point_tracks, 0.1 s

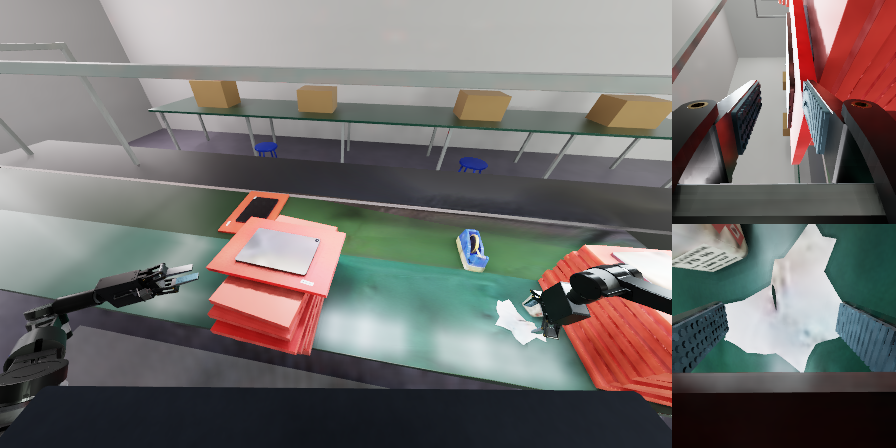R 682 330 754, 12 62 78, -23 78 -58, 82. L -447 151 662, 94 -22 27, -1 76 65, 33. Base. Camera 805, 0 -76 -65
0: (554.4, 307.9, 0.661)
1: (527.2, 304.1, 0.784)
2: (535.7, 334.3, 0.725)
10: (144.2, 284.9, 0.629)
11: (193.9, 278.3, 0.679)
12: (186.3, 267.7, 0.644)
base: (0.000, 0.000, 0.000)

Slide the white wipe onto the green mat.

0: (549.6, 307.4, 0.669)
1: (528.2, 308.1, 0.785)
2: (538.9, 338.5, 0.717)
10: (144.1, 284.9, 0.629)
11: (194.0, 278.6, 0.680)
12: (186.1, 267.5, 0.643)
base: (0.000, 0.000, 0.001)
